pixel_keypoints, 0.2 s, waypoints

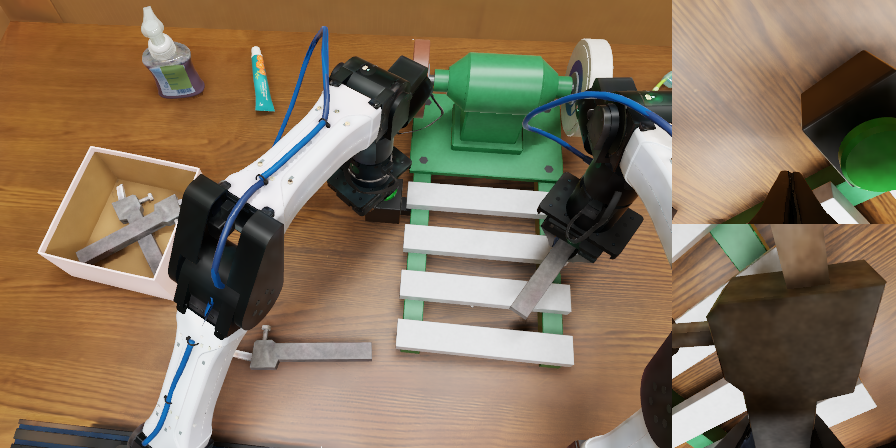R 294 31 742, 1 50 87, 77 55 -33, 24. L 48 -30 845, 4 46 89, 72 -63 29, 0. Camera 846, -6 -42 -91

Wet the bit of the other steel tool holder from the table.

R757491480710555478721572488 L528373415552421433517458431
